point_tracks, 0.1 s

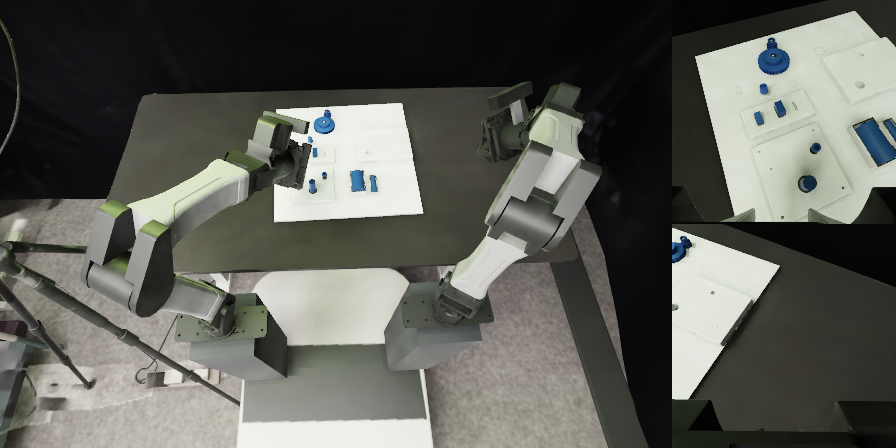R 364 -173 891, -34 -22 91, 87 -43 22, 28. L -103 -112 873, 24 -27 93, 94 29 -16, 45. Camera 830, -1 -46 -89
0: (526.0, 155.2, 0.781)
1: (478.1, 156.6, 0.885)
2: (493.7, 148.8, 0.896)
10: (272.5, 185.4, 0.761)
11: (305.5, 180.6, 0.868)
12: (280.1, 173.3, 0.878)

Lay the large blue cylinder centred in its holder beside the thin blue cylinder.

0: (526.0, 155.1, 0.781)
1: (478.1, 156.6, 0.885)
2: (493.6, 148.9, 0.896)
10: (265.7, 186.6, 0.753)
11: (300.7, 182.3, 0.859)
12: (275.7, 174.2, 0.870)
